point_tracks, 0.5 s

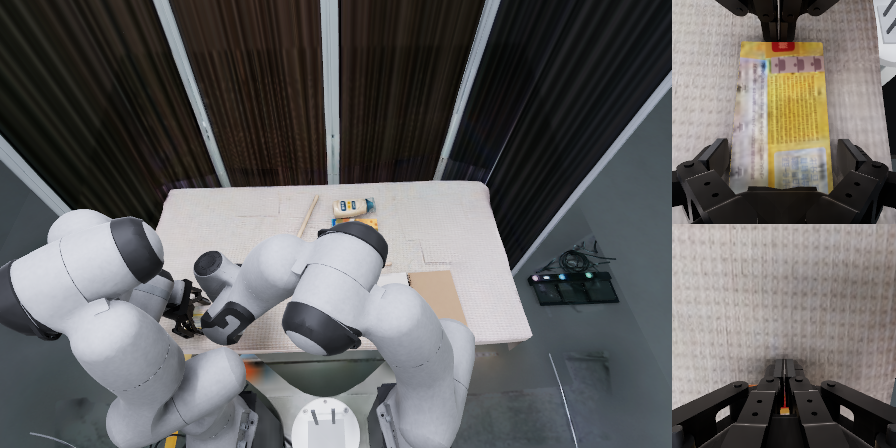R -284 271 1163, 3 55 83, 4 83 -55, 1. L -392 281 1164, 50 47 73, 3 83 -56, 83. Camera 1137, 0 -56 -83
0: (230.8, 298.6, 1.064)
1: (241.3, 311.0, 1.169)
2: (240.6, 317.9, 1.157)
10: (172.8, 304.9, 1.077)
11: (202.4, 334.7, 1.135)
12: (207.7, 301.5, 1.193)

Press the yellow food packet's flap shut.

0: (233.7, 285.6, 0.996)
1: (244.1, 293.0, 1.114)
2: (242.4, 315.0, 1.077)
10: (164.6, 299.8, 1.044)
11: (195.6, 331.0, 1.102)
12: (201.5, 296.6, 1.160)
